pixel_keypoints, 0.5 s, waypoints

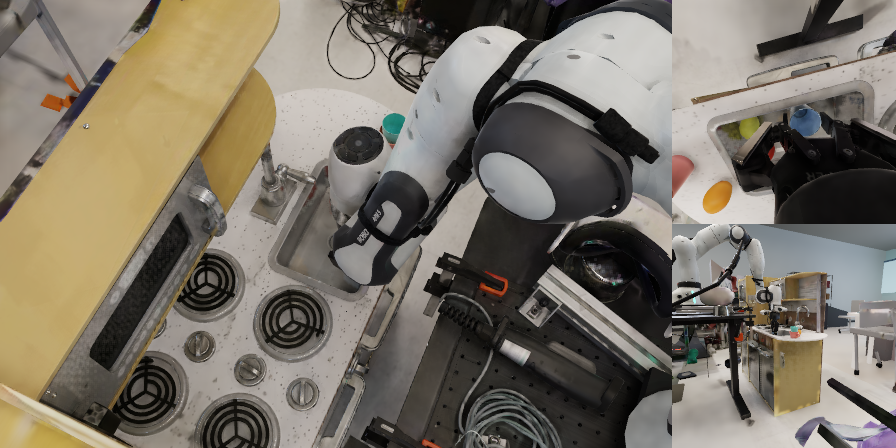R 42 51 1155, 4 47 88, -58 73 -37, 57. Camera 1045, 0 -45 -89

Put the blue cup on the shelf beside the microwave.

R518491498524531490515548506
